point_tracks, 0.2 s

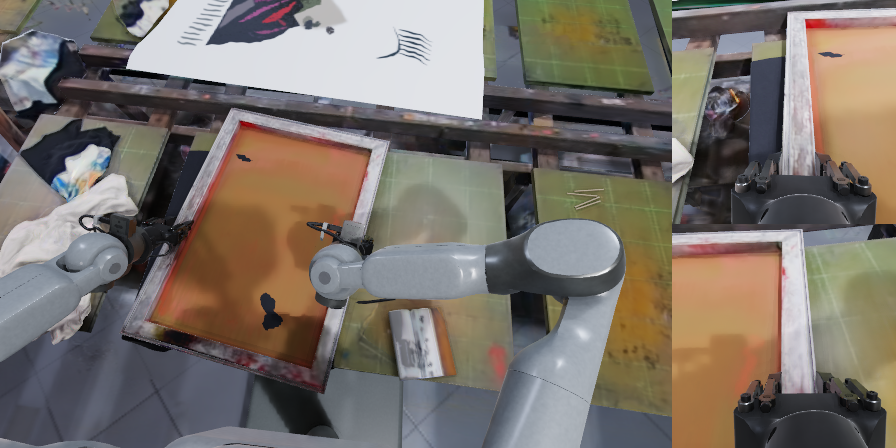R 53 27 957, 15 -19 97, 97 23 -11, 41. L -388 -9 971, 18 -29 94, 97 24 -11, 41. Camera 896, 0 -43 -91
0: (351.7, 246.7, 0.841)
1: (345.5, 232.1, 0.960)
2: (368.9, 237.7, 0.954)
10: (154.9, 235.5, 0.858)
11: (195.3, 223.3, 0.967)
12: (173.4, 217.6, 0.974)

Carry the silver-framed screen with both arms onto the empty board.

0: (353.0, 245.2, 0.825)
1: (354.4, 232.5, 0.942)
2: (362.3, 234.3, 0.940)
10: (153.3, 233.7, 0.841)
11: (187.1, 219.7, 0.953)
12: (179.8, 217.8, 0.955)
